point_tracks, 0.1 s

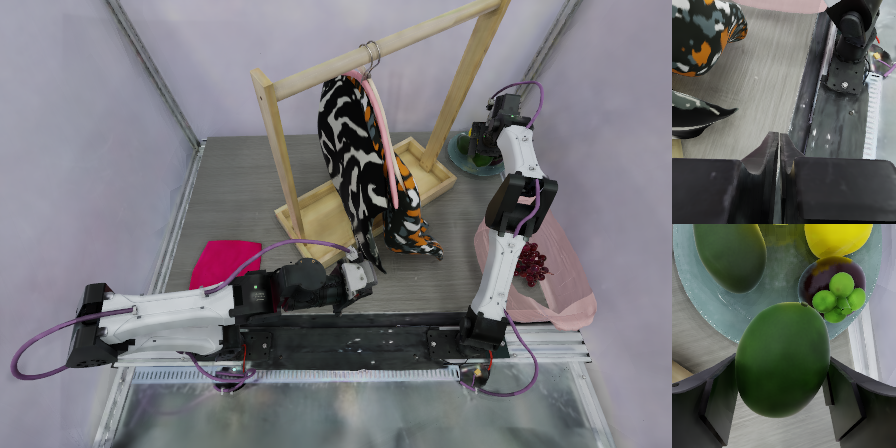R 488 -230 986, 26 -9 96, 96 14 -24, 64. L 70 143 645, 91 -2 41, 24 84 -48, 0. Camera 852, -2 -50 -87
0: (492.4, 148.7, 0.871)
1: (469.8, 153.4, 0.996)
2: (497.3, 155.4, 0.976)
10: (316.3, 297.0, 0.596)
11: (369.7, 294.7, 0.640)
12: (367.0, 285.9, 0.649)

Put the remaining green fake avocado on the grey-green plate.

0: (488.0, 150.9, 0.903)
1: (473.1, 154.0, 1.023)
2: (486.8, 155.2, 1.013)
10: (316.2, 297.0, 0.596)
11: (369.7, 294.7, 0.640)
12: (367.0, 285.9, 0.650)
